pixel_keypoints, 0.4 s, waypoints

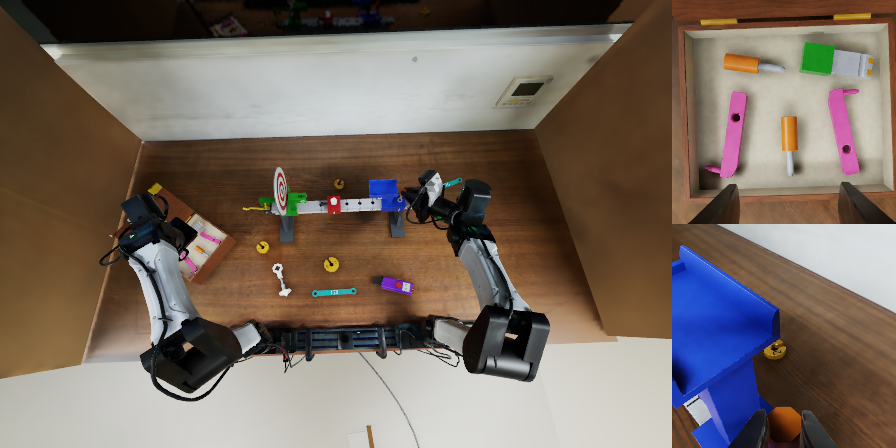R 200 -90 767, -68 -48 55, 68 -68 26, 14. L -432 48 747, -33 10 94, 57 -77 28, 40. Camera 909, -1 -35 -94

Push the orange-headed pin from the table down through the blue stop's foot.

R609482496568456498572449493 L335523500352515498339537501
